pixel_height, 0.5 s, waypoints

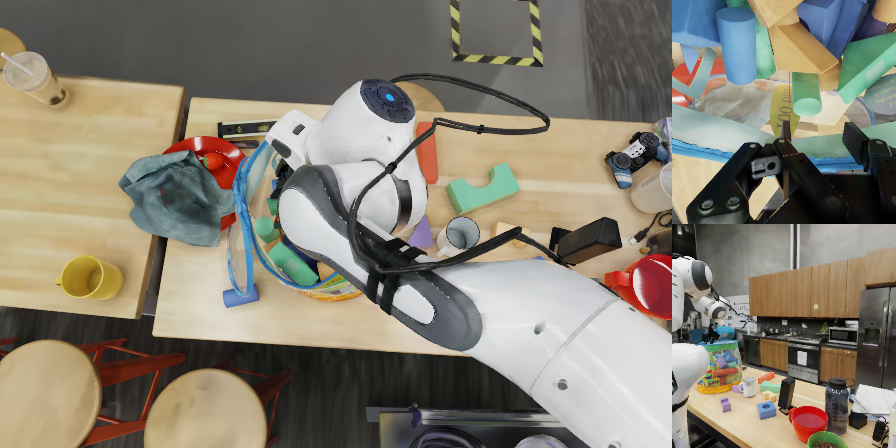R -97 723 219, -46 88 -12, 17 -4 -98, 53. Camera 992, 0 97 26, 100 0 0

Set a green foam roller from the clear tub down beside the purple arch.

R266228184500500498499
